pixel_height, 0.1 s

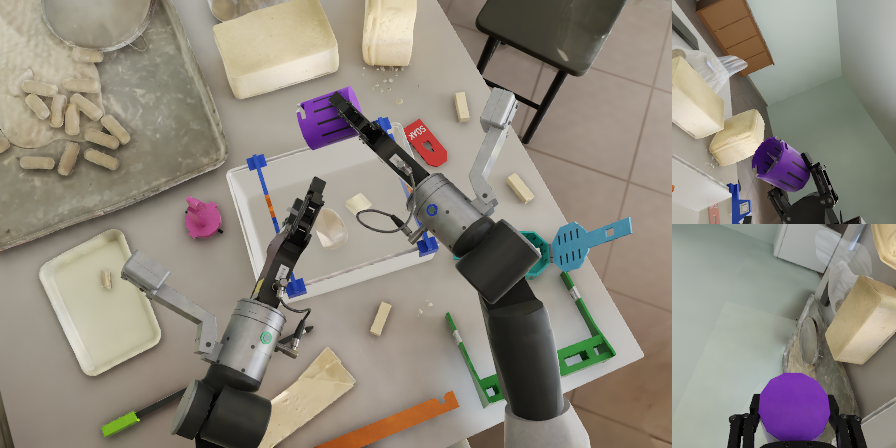R 16 731 397, -64 15 76, 31 95 8, 60. L -35 729 283, 34 7 94, 35 -94 -6, 70. Camera 968, 0 94 33, 100 0 0

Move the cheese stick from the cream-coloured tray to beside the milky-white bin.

R336122233498499510490 L294194237500494488501
